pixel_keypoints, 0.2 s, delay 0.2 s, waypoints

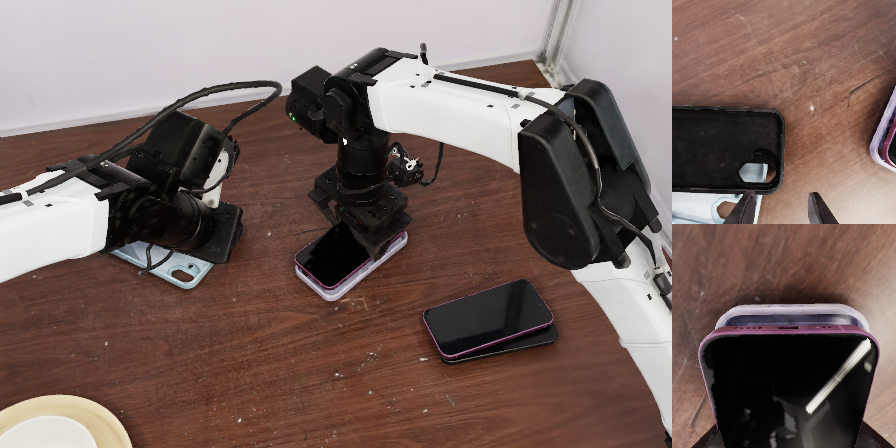R 29 14 865, -1 64 77, 69 56 -45, 71. L -144 10 811, 17 12 98, 95 24 -20, 35. Camera 705, 0 -64 -76

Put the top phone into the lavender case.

R527426502503497499545547506 L345496502404522502367507501
